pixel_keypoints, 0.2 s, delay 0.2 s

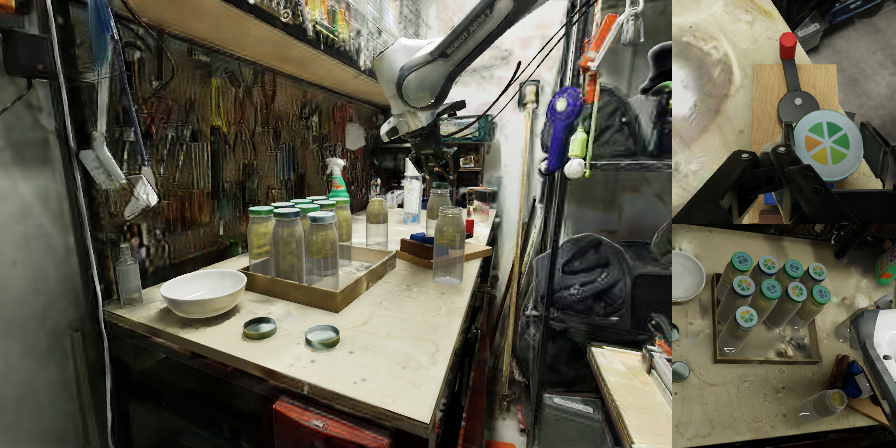R 272 -104 840, 49 76 44, 53 15 -84, 50. Camera 262, -1 -98 -19

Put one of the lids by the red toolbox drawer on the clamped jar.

R584385501598443485608444525
